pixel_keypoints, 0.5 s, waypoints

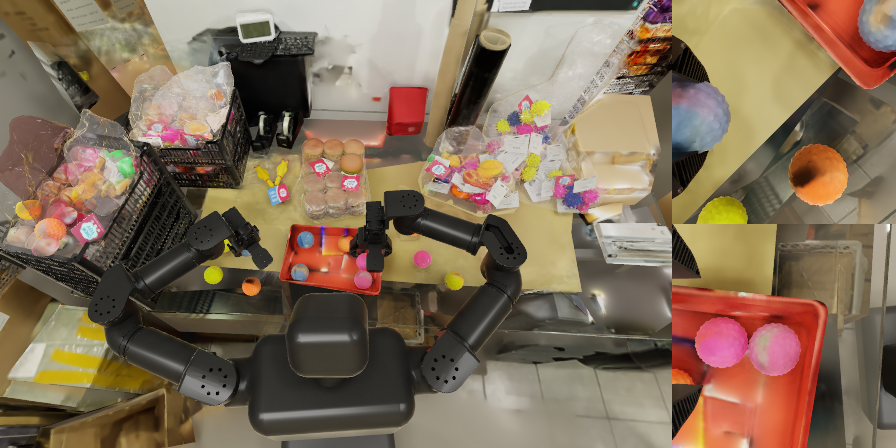R 111 100 1176, 4 48 87, -100 1 4, 82. L -297 77 1194, -15 31 94, -76 57 -31, 47. Camera 1198, -1 -49 -87

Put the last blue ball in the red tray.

R587516525600538520567543525 L459520510457536518463531504
